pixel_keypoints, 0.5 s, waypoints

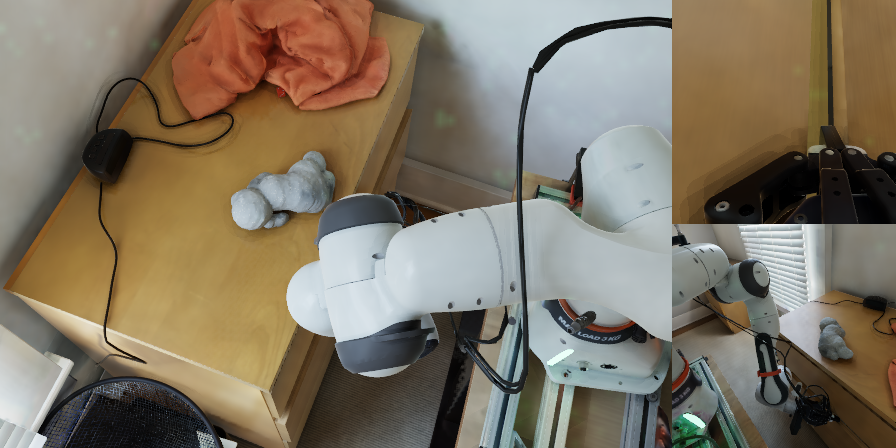R 55 7 1423, -29 -65 70, 52 51 69, 0. Camera 1001, 0 -46 -89

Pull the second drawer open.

R559573493545520507554529505
